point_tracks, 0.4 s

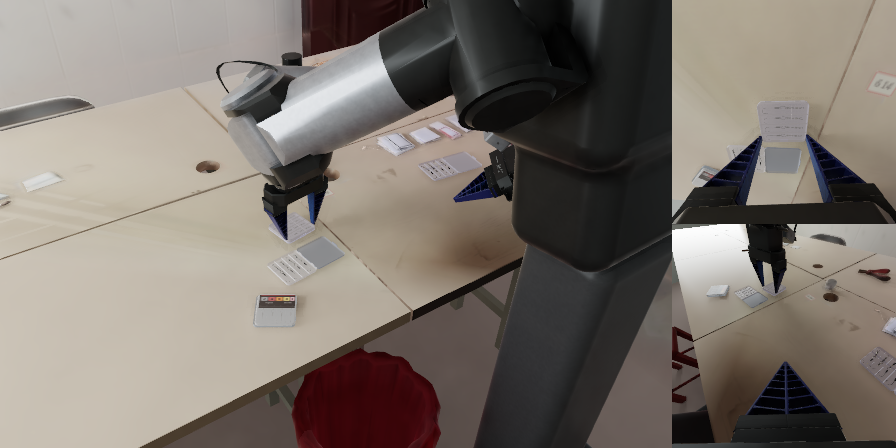R 230 -50 1124, -84 39 37, 6 -62 78, 0. L -71 5 1128, -1 79 61, 72 -42 55, 67. Camera 727, 1 -78 -62
0: (519.6, 170.4, 1.080)
1: (459.1, 200.7, 1.117)
2: (458.0, 194.5, 1.132)
10: (296.2, 173.1, 1.055)
11: (315.6, 217.1, 1.152)
12: (280.6, 236.7, 1.104)

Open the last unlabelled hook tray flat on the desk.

0: (506.0, 177.9, 1.089)
1: (446.2, 207.0, 1.125)
2: (445.2, 200.7, 1.141)
10: (322.2, 159.5, 1.053)
11: (335.7, 204.7, 1.149)
12: (310.6, 223.2, 1.104)
